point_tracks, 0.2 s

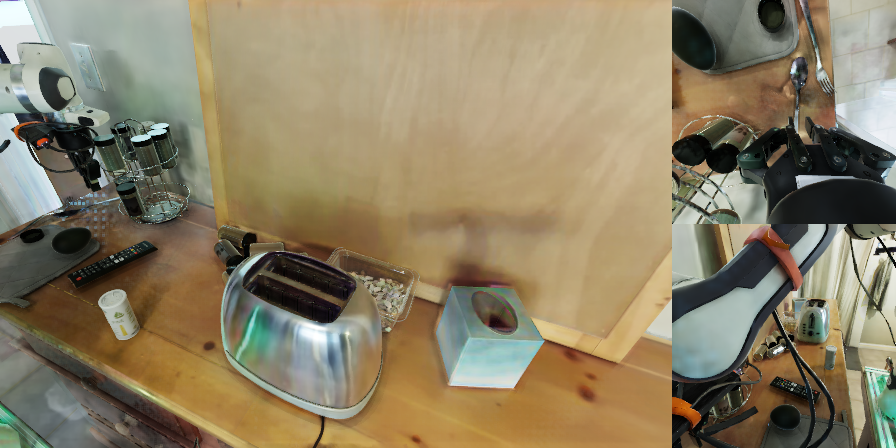R -678 -109 912, -5 83 56, -81 -36 47, 25. Camera 536, 5 -82 -57
0: (76.2, 143.3, 0.845)
1: (96.8, 187.4, 0.901)
2: (89.4, 182.4, 0.922)

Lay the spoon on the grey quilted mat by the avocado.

0: (79.6, 145.3, 0.855)
1: (100.2, 188.6, 0.913)
2: (92.7, 183.5, 0.934)
